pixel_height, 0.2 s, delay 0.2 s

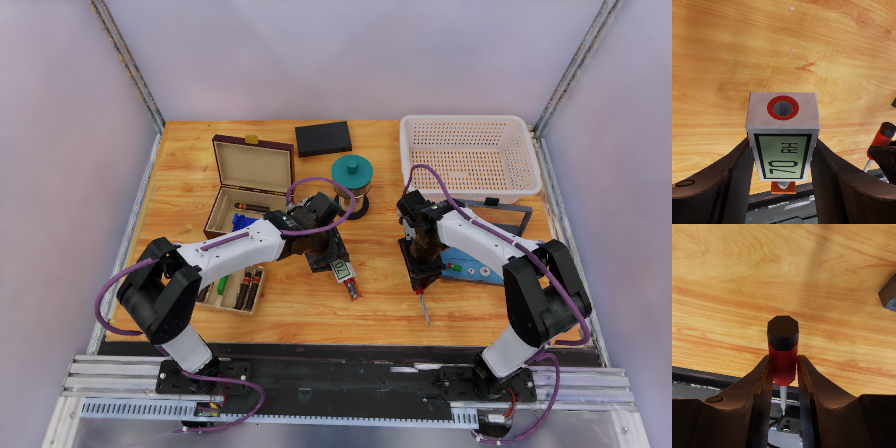R 177 919 377, -8 100 2, 98 7 19, 18. L -10 891 424, 33 88 34, 86 -43 28, 40. Camera 976, -1 86 50, 100 2 0

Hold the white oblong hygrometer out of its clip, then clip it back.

R420292024496509491482 L338265065471472513460
